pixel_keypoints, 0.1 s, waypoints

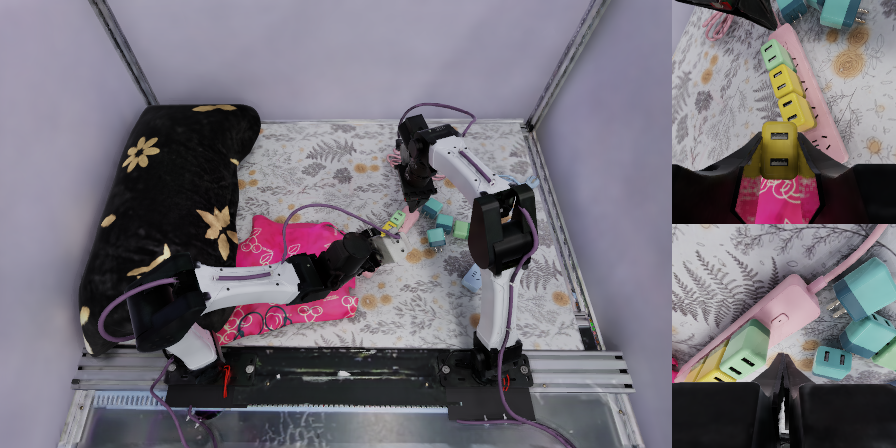R 191 -46 1029, -6 35 93, 98 -14 11, 0. L 83 42 923, 62 -36 70, 47 88 4, 26. Camera 952, -2 -51 -86

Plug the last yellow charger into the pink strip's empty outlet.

R584441530571467531578465530 L505570493539542495533532501
